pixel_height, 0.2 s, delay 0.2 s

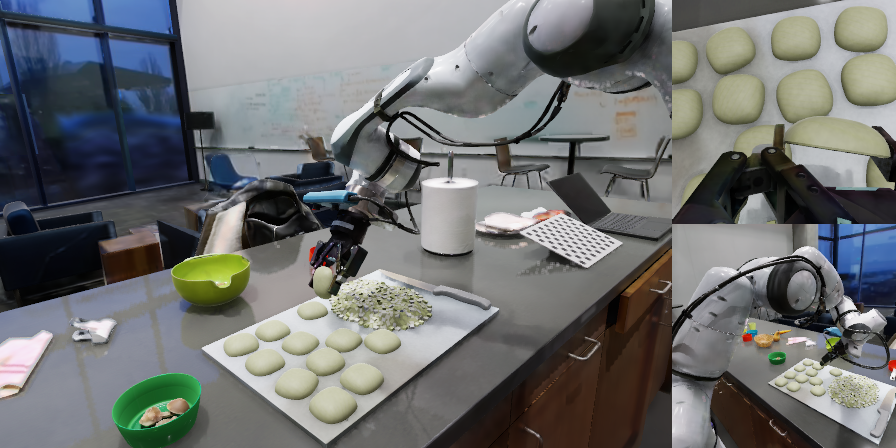R -40 330 744, -43 76 -48, -61 14 78, 65. Camera 429, -1 26 97, 100 4 0

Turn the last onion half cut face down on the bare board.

R311307065489492535483
